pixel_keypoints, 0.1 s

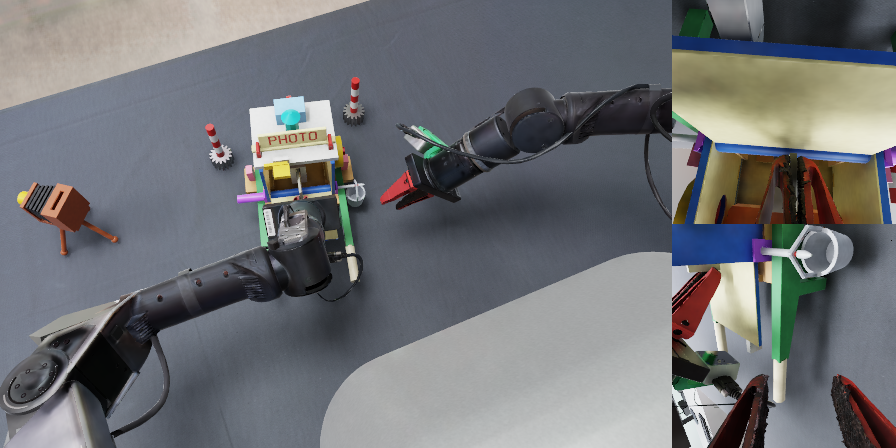R 95 -33 737, -69 43 59, 70 18 69, 31. L -55 -40 767, -7 -35 93, -99 14 -2, 3. Camera 783, 0 -41 -91

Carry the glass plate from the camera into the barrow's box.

R626411500549463498571475502 L466505499461466499472463499
